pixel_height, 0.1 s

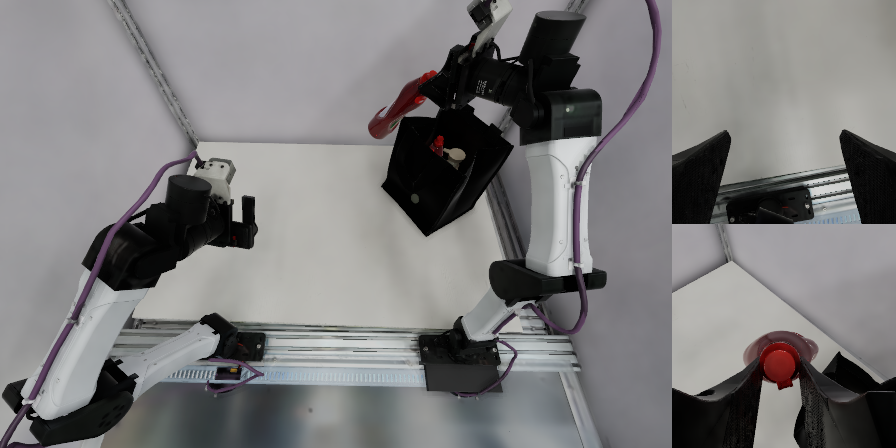R 175 340 516, -67 17 72, 73 -1 69, 30. L -219 533 322, 14 63 76, 98 1 -19, 86. Camera 855, 0 86 52, 100 0 0

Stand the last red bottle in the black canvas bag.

R445075524500508504470 L234224323
